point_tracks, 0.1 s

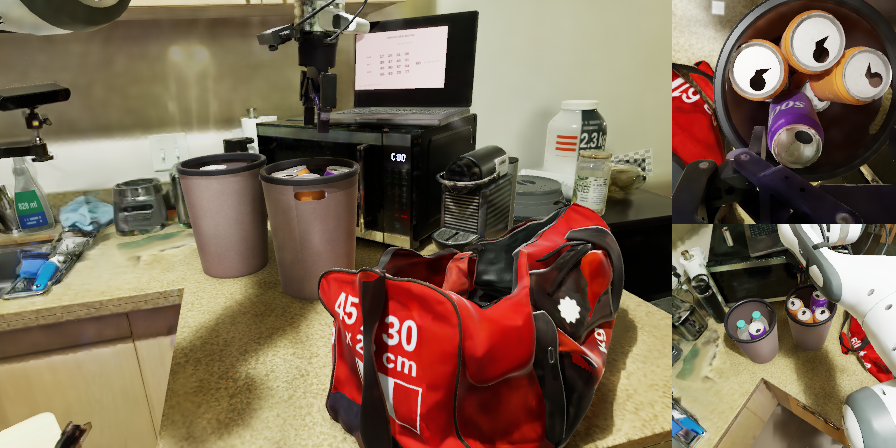R -39 -180 850, -5 94 34, -33 -34 88, 88. Camera 438, -5 -94 -33
0: (317.7, 63.2, 0.809)
1: (324.3, 134.4, 0.802)
2: (307.7, 125.9, 0.898)

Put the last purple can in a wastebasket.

0: (287.7, 45.8, 0.800)
1: (304.9, 117.3, 0.804)
2: (279.9, 110.4, 0.890)
